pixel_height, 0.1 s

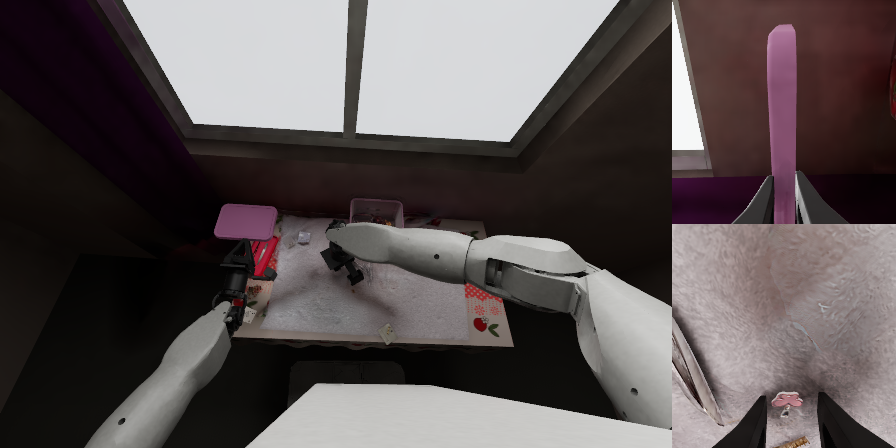R 19 865 305, 2 100 -3, -86 0 -50, 27. L -258 731 320, 7 1 100, 0 100 -1, 12. Base. Head 0 62. Camera 878, 1 89 47, 100 -1 0

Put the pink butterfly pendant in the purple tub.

R340264010506501499494 L246243147500500500488
